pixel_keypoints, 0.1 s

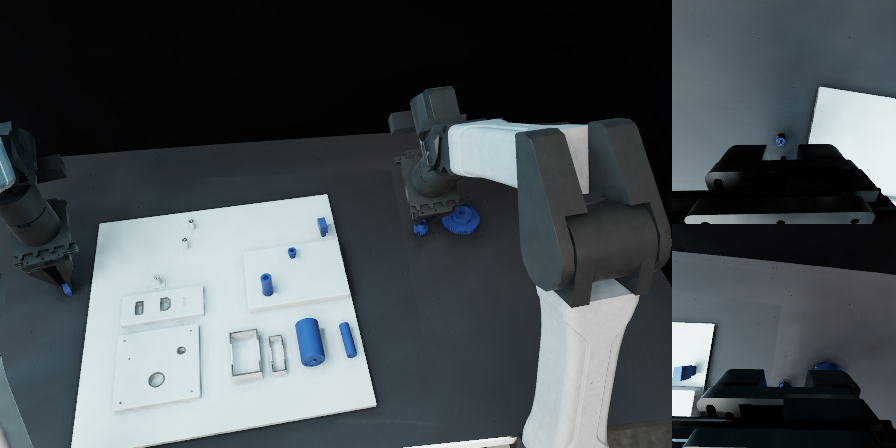R 138 -6 892, -9 19 98, 98 -16 12, 12. L -402 89 824, -6 52 85, 94 -25 22, 7. Camera 707, 0 -65 -76

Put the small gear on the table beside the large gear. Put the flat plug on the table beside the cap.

R607475505579499505592496504 L199531500239586499224592501
